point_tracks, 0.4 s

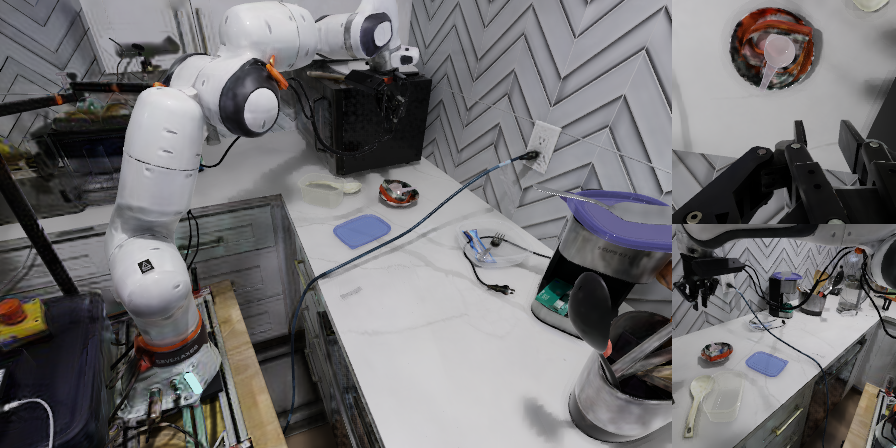R 168 -302 992, 21 73 65, -50 -49 71, 30. Camera 577, -1 -82 -57
0: (387.4, 83.6, 0.914)
1: (397.1, 126.1, 0.974)
2: (386.7, 121.5, 1.010)

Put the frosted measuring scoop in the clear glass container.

0: (399.1, 109.1, 0.942)
1: (400.5, 151.3, 0.996)
2: (393.2, 145.9, 1.031)
